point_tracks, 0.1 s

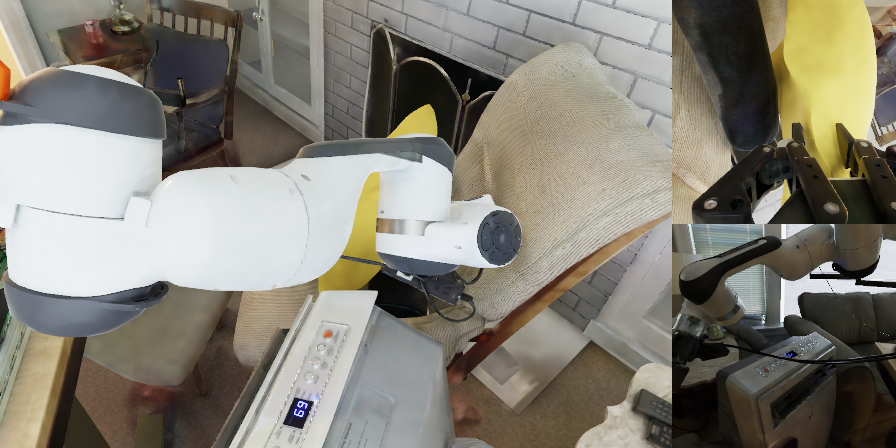R 135 2 914, -19 -4 98, -89 -42 -19, 28. Camera 898, 0 -73 -68
0: (430.3, 228.1, 0.796)
1: (416.9, 230.3, 0.918)
2: (395.5, 219.8, 0.909)

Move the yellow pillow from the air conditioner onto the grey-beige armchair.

0: (439.3, 239.2, 0.802)
1: (423.0, 236.9, 0.923)
2: (413.7, 233.1, 0.920)
